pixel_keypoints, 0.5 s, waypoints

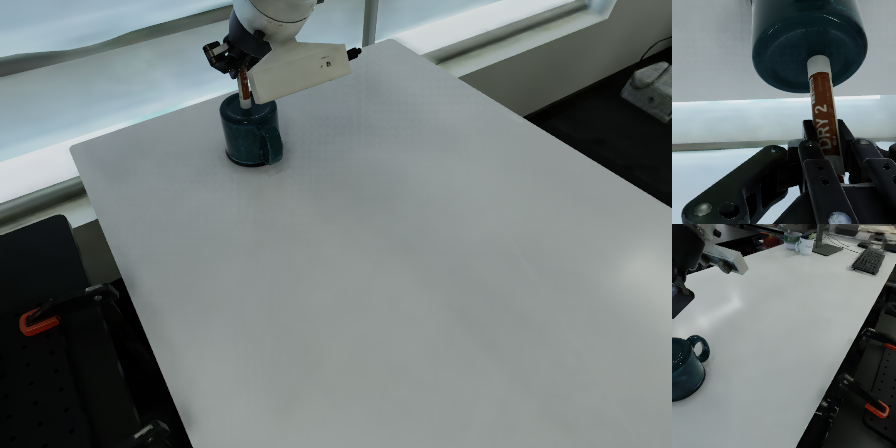R -150 -241 672, -41 9 91, -81 42 -41, 17. Camera 506, 2 -66 -75

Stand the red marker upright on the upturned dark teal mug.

R425213505412266500401271510
